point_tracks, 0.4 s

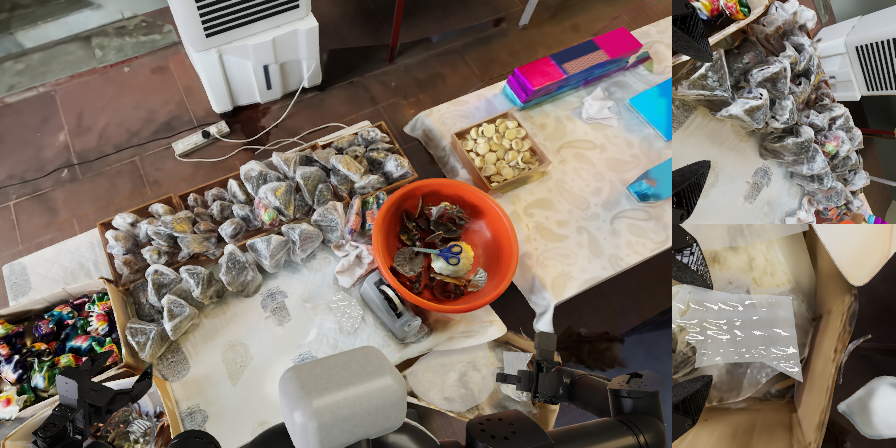R 519 456 1424, 1 29 96, 98 18 -6, 81. L -456 299 1118, 25 -44 86, 95 28 -13, 92. Camera 1389, 1 -42 -91
0: (531.2, 382.9, 1.309)
1: (498.2, 378.6, 1.427)
2: (533.5, 385.8, 1.421)
10: (99.3, 394.7, 1.015)
11: (156.9, 363.8, 1.111)
12: (112.5, 348.0, 1.126)

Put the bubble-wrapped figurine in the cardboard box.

0: (529.1, 387.3, 1.347)
1: (504.2, 384.5, 1.464)
2: (524.9, 388.8, 1.460)
